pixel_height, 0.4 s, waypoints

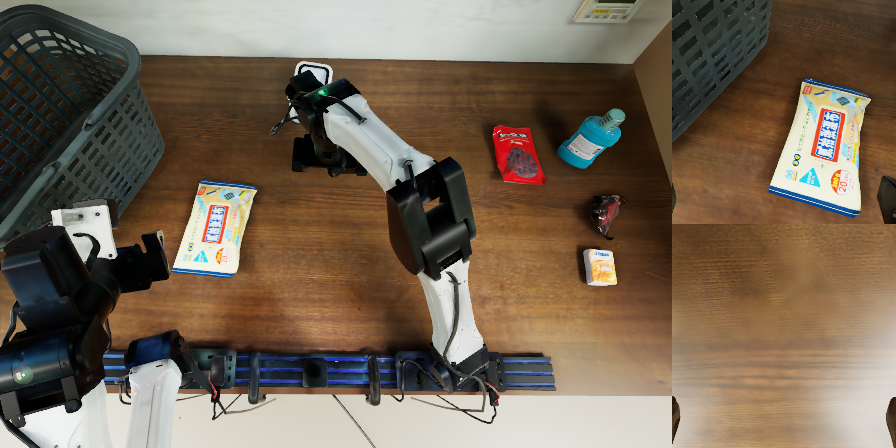R 1 755 419, 3 99 12, 100 -2 -6, 96. L -304 587 199, -13 67 73, 98 -1 18, 95. Camera 843, 1 93 37, 100 -1 0

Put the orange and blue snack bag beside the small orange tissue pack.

R256199085498506520501 L127243256500500500501
